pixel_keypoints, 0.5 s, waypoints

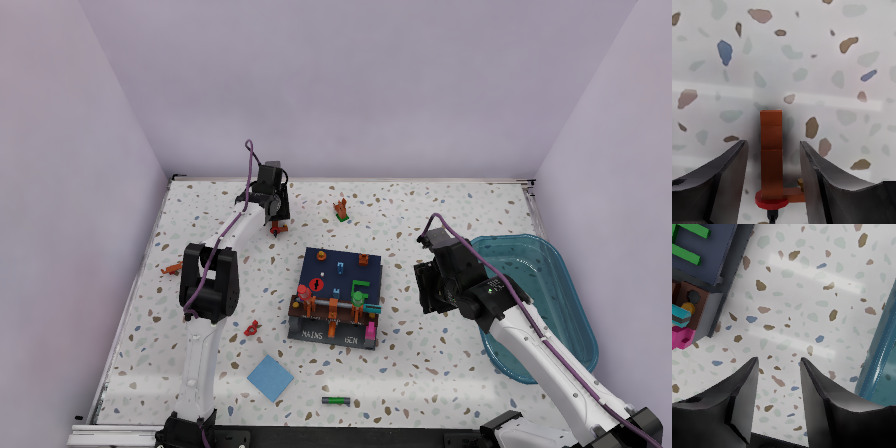R 203 155 879, -17 1 99, 96 -25 17, 34. L -177 -31 1189, -5 -10 99, 100 -9 4, 43. Camera 996, -1 -56 -83

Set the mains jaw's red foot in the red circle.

R619623500582614500606602501 L436489515452483514427486513
